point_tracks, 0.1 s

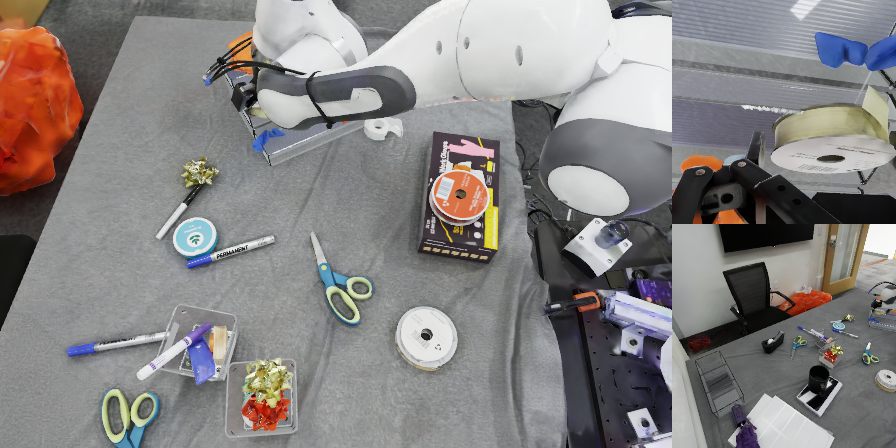R -144 -251 890, -27 20 94, -78 53 -33, 88. Camera 742, 0 -46 -89
0: (273.1, 69.7, 0.776)
1: (287.0, 89.5, 0.907)
2: (242.9, 112.7, 0.872)

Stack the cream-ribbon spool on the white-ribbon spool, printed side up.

0: (270.5, 66.1, 0.774)
1: (283.7, 86.1, 0.905)
2: (239.2, 108.9, 0.868)
